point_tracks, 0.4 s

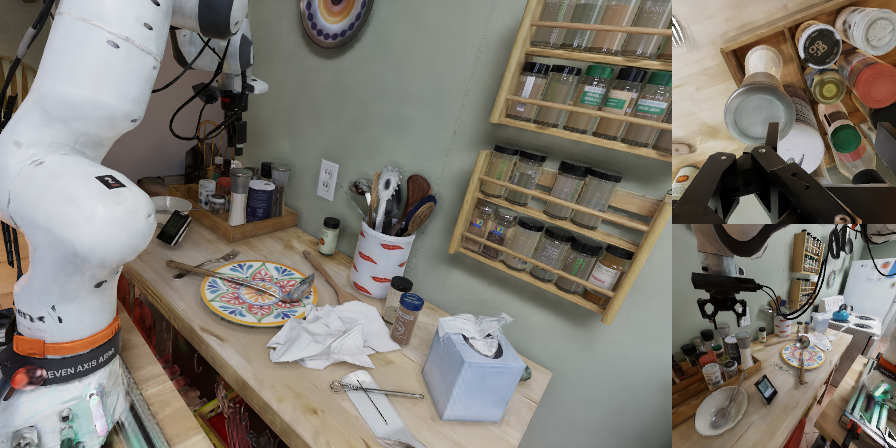R -294 -216 1107, -12 88 47, -48 -46 75, 72. Camera 523, 18 -91 -38
0: (234.6, 107.7, 1.051)
1: (239.4, 154.9, 1.073)
2: (230.7, 145.0, 1.142)

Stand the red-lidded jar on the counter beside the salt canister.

0: (229.0, 122.3, 1.155)
1: (234.9, 165.0, 1.172)
2: (227.8, 156.5, 1.244)
